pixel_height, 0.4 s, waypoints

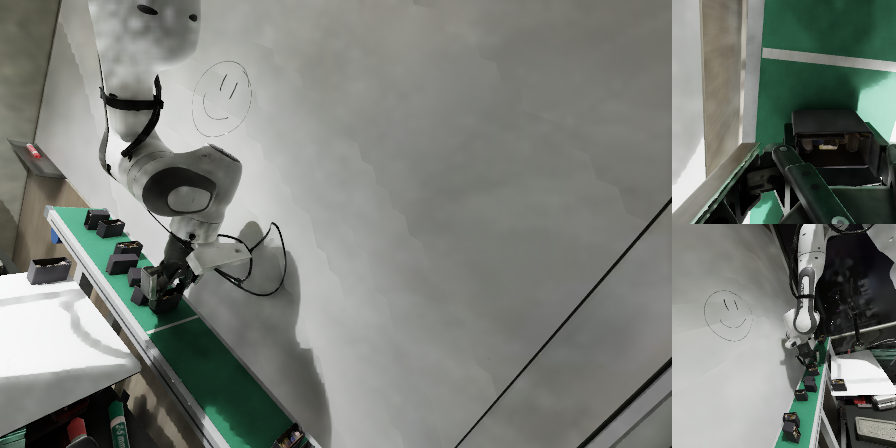R -187 440 522, -1 100 0, -41 0 -91, 50. Camera 511, 12 23 97, 89 -45 0

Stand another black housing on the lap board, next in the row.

R170280125500501500461
